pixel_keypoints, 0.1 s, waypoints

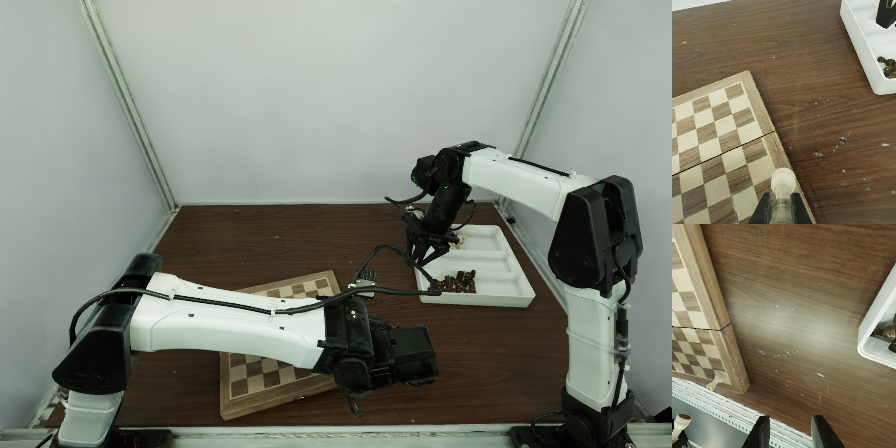R 176 81 705, -33 84 44, 92 19 33, 28. L 39 177 584, 7 -6 100, 99 15 -6, 13. Camera 656, -1 -78 -63

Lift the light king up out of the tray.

R609481529580546540593545541 L495673492505652493494649492
